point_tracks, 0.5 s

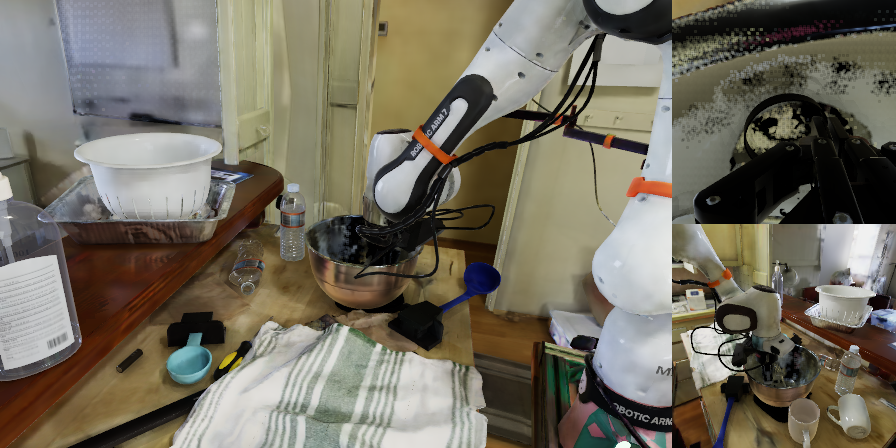R 87 144 945, -5 92 39, -63 27 -73, 3. Camera 539, 5 -92 -39
0: (381.4, 240.4, 0.899)
1: (379.5, 288.9, 0.954)
2: (373.5, 293.0, 0.937)

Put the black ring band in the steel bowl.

0: (377.4, 241.3, 0.901)
1: (375.8, 289.7, 0.955)
2: (370.5, 293.3, 0.941)
